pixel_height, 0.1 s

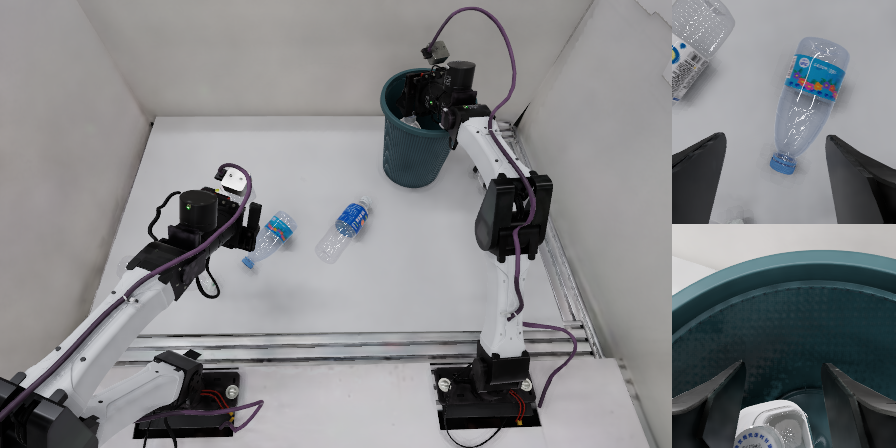R 189 646 765, -42 34 84, 90 10 41, 50. L -198 677 413, 23 55 80, 95 6 -32, 67. Camera 854, 0 86 52, 100 -1 0

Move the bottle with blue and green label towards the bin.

R413096228499500500501 L232216171492520506499
